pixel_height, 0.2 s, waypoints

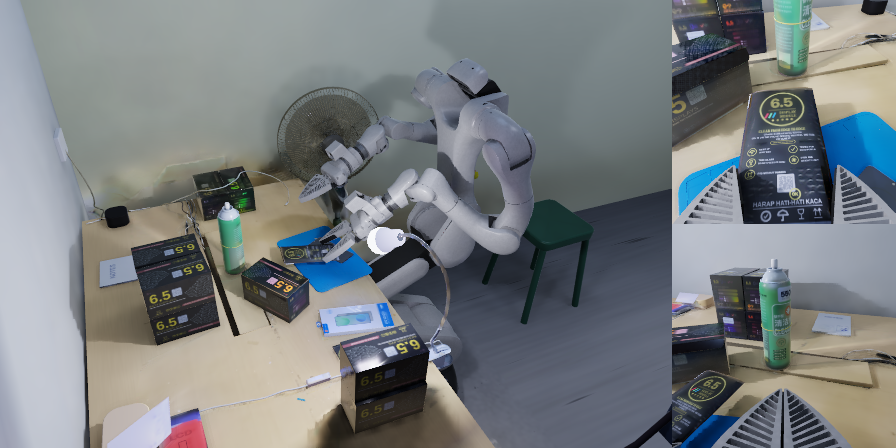R -108 908 1474, -74 37 -56, -60 -1 80, 0. L -32 997 1317, -77 63 -11, -13 1 99, 83. Camera 1062, 0 56 83, 100 0 0

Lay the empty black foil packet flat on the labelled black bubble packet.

R303198154 L342242098498493510495
